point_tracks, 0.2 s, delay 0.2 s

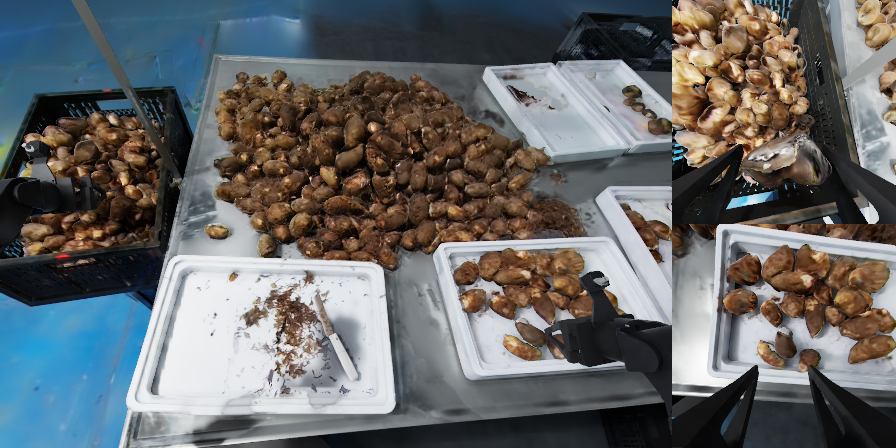R 417 195 596, -10 17 98, 98 -13 12, 58. L -561 -60 722, -3 -8 100, 99 -11 2, 88. Camera 714, 8 -54 -84
0: (629.6, 343.6, 0.479)
1: (546.0, 334.9, 0.592)
2: (584.4, 327.7, 0.601)
10: (32.7, 196.7, 0.603)
11: (106.0, 193.9, 0.723)
12: (56.6, 199.4, 0.721)

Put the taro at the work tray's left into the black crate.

0: (629.6, 343.4, 0.479)
1: (545.7, 334.8, 0.592)
2: (584.8, 327.5, 0.601)
10: (59.2, 215.8, 0.673)
11: (118.0, 214.4, 0.797)
12: (72.8, 220.0, 0.786)
